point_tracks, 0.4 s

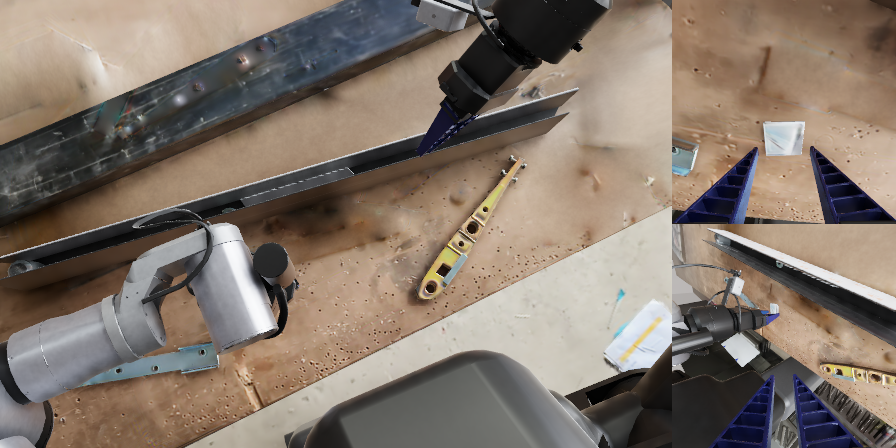R 106 -91 685, -56 55 62, 57 -29 77, 21. L -105 123 870, 0 18 98, 81 -57 11, 54. Camera 891, 0 -18 -98
0: (503.6, 72.3, 0.611)
1: (419.1, 149.0, 0.669)
2: (434.9, 142.5, 0.701)
10: (253.7, 304.0, 0.751)
11: (285.0, 293.1, 0.874)
12: (243.7, 322.6, 0.866)

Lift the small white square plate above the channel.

0: (503.5, 72.4, 0.611)
1: (419.3, 149.1, 0.669)
2: (434.8, 142.7, 0.700)
10: (253.6, 304.1, 0.753)
11: (284.2, 294.0, 0.875)
12: (244.4, 322.2, 0.867)
